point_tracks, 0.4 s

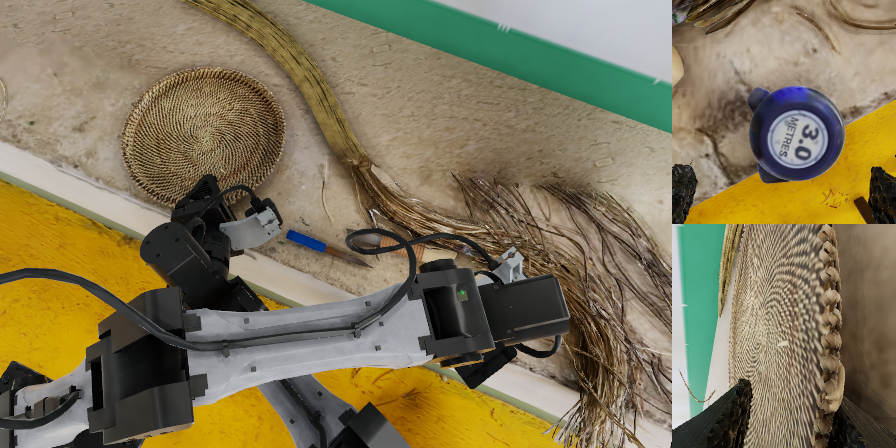R -178 -49 782, -9 -75 65, 22 62 75, 36. L 153 124 688, 23 15 96, 59 77 -26, 89. Camera 749, 0 -33 -94
0: (207.2, 256.1, 0.704)
1: (204.4, 176.7, 0.761)
2: (219.6, 202.7, 0.803)
10: (455.5, 324.4, 0.573)
11: (485.3, 357.9, 0.674)
12: (429.9, 287.9, 0.703)

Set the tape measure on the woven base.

0: (203.2, 285.5, 0.688)
1: (198.6, 200.5, 0.740)
2: (216.9, 224.2, 0.783)
10: (460.5, 326.6, 0.615)
11: (489.0, 357.4, 0.716)
12: (435.6, 291.1, 0.744)
